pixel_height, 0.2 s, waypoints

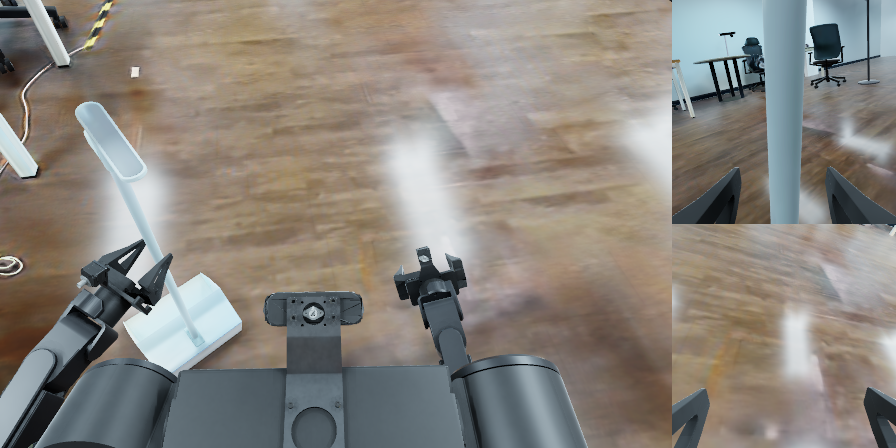R 208 843 564, -1 37 93, 95 -29 13, 99. L -305 633 446, 50 -14 86, 87 14 -48, 52. Camera 1151, 1 78 63, 100 -1 0

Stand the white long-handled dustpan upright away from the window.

L156251519500499500499
